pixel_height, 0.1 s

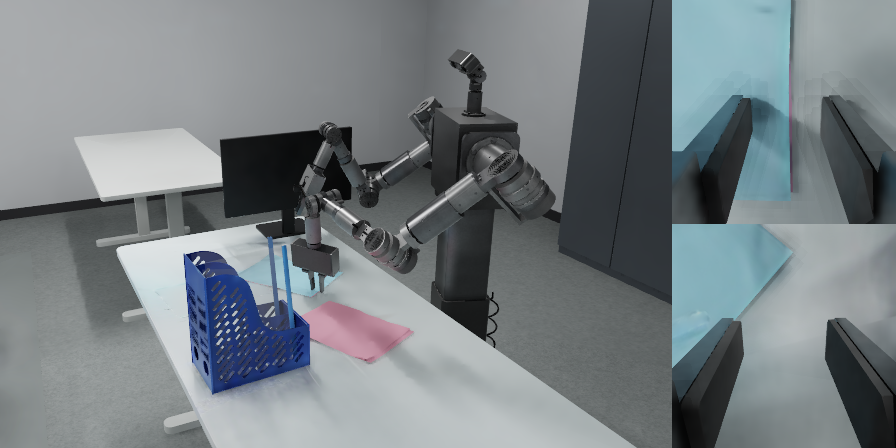R -134 734 2159, -42 90 -10, -20 1 98, 31. L -60 892 1847, 5 99 16, 86 4 -50, 27. Camera 913, 0 34 94, 100 0 0

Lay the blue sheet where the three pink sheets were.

R299210179500500500501 L318286023499501500499
